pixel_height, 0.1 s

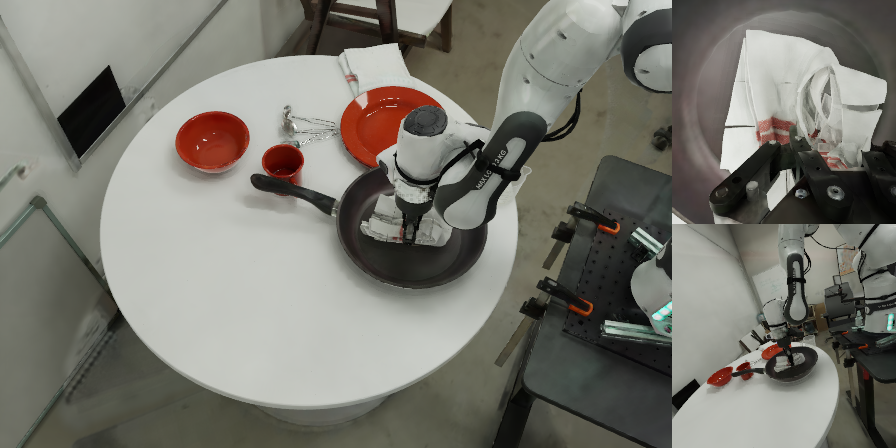R 153 1139 700, 2 100 -1, -18 -1 -98, 33. Camera 1192, 0 84 54, 100 0 0

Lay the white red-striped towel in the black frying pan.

R407235046501501502467
